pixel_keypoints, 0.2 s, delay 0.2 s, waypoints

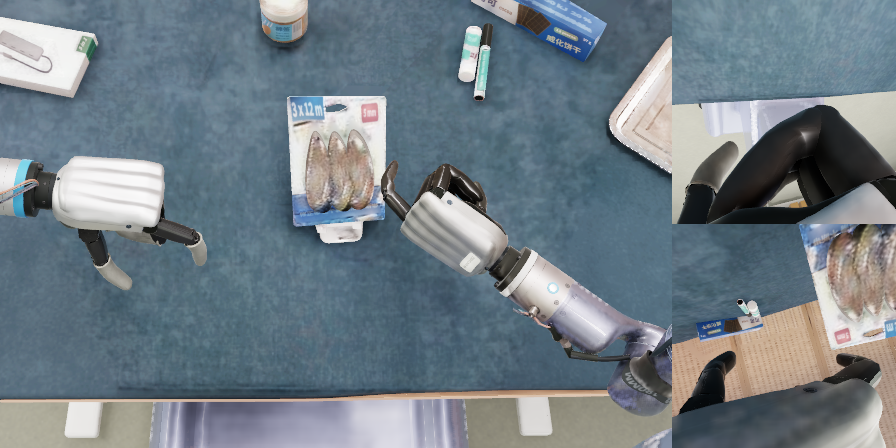R 121 -56 820, 2 -69 73, -95 -25 -21, 94, tips 15 76 133, 8 153 141, -6 83 88, -24 75 84, -40 78 72. L -192 47 752, 31 76 57, 95 -29 -13, 76, tips -17 80 132, -8 141 145, 6 79 94, 21 77 75, 36 81 62. Camera 870, 4 -43 -90

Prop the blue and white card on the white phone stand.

R635528478670439481576397479t500500500i500499500 L270435500368544500283584500t500501499i500499500
